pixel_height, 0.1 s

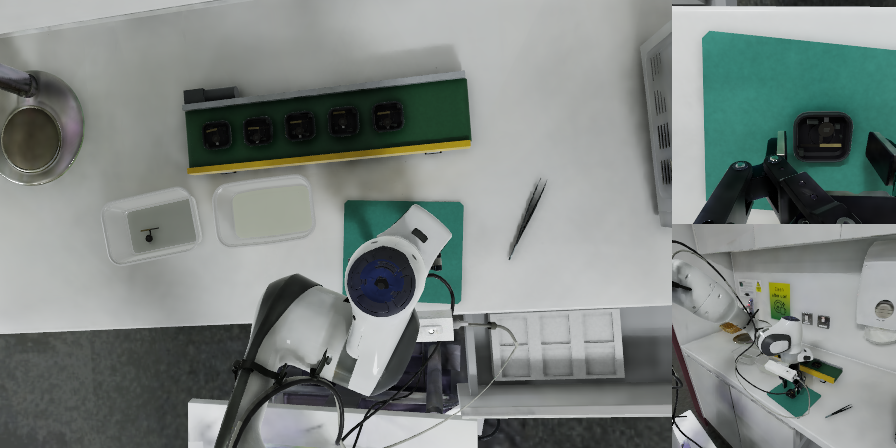R -48 879 -69, 0 100 -1, -100 0 -8, 65. Camera 917, -17 99 -1, 99 17 0

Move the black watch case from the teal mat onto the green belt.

R399257018502501499499
